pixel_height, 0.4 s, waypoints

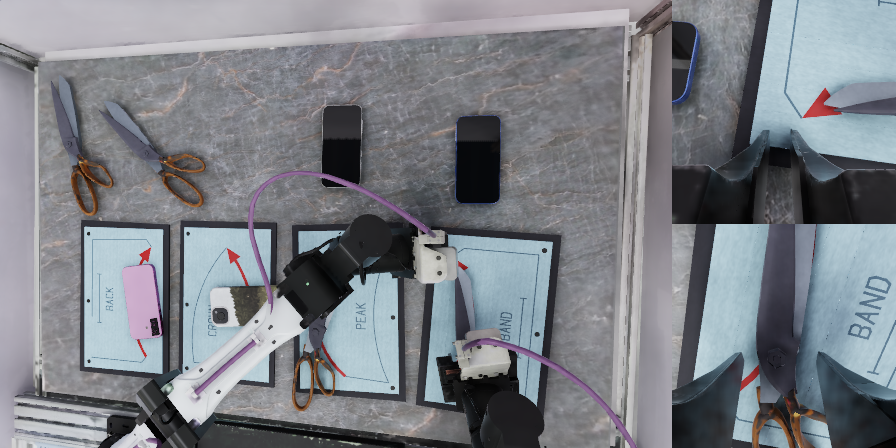R 100 646 -234, -10 84 54, 98 -1 19, 55. L 52 654 -58, 89 45 4, 6 -4 -100, 13. Camera 681, -19 98 -3, 98 19 0

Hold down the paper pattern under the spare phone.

R472352075508493501501 L449249128515500484502
